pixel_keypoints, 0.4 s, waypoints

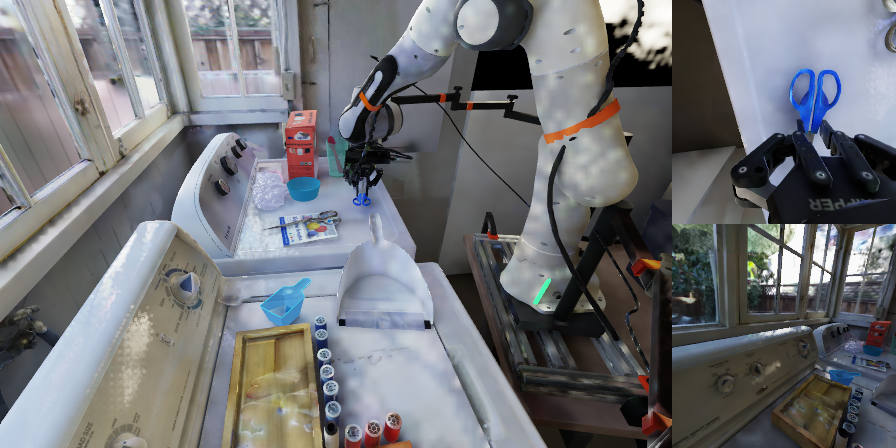R 90 -108 1138, 0 84 54, -100 -2 4, 28. Camera 558, 0 -84 -54

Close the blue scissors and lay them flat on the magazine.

R527402497529452497523451496
